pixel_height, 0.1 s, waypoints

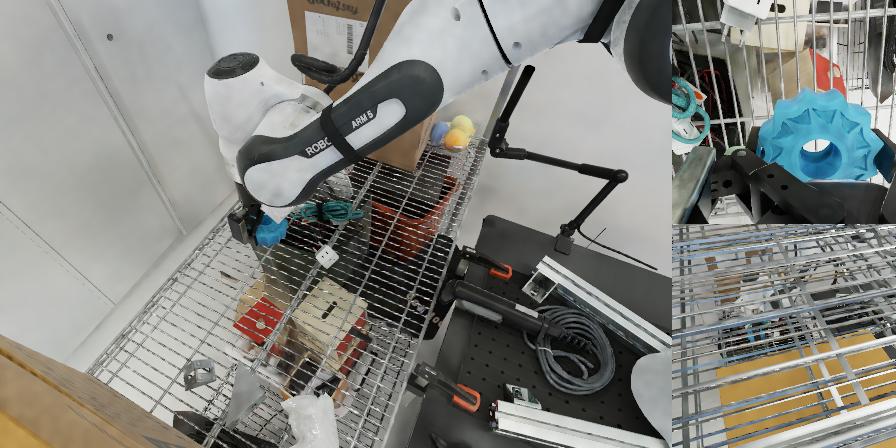R -137 571 436, 0 100 -1, -54 -1 -84, 84. Camera 679, 0 78 62, 100 0 0

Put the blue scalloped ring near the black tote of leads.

R258242023502502499460
